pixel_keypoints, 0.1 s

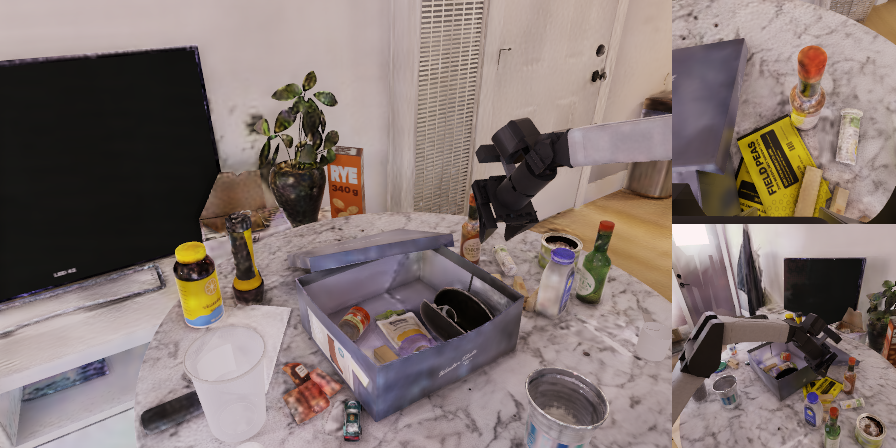R 320 27 908, -15 44 89, 97 -8 21, 53. Camera 586, -4 -89 -45

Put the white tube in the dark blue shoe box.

R707477547660517543688514542
